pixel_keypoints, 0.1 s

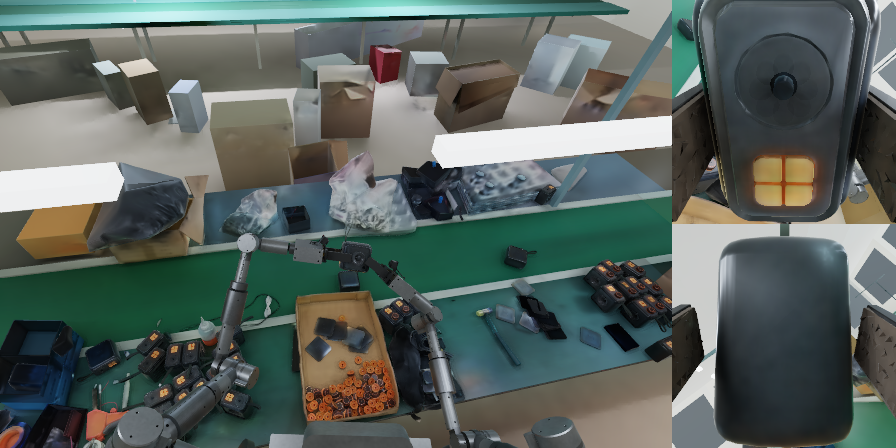R 101 113 1087, -77 -62 -15, -12 -10 99, 69. L 30 100 1081, 98 14 12, 10 10 -99, 53. Camera 1252, 3 -70 -71

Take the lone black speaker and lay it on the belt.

R559587500533557504528549496 L471540500509549510507543496
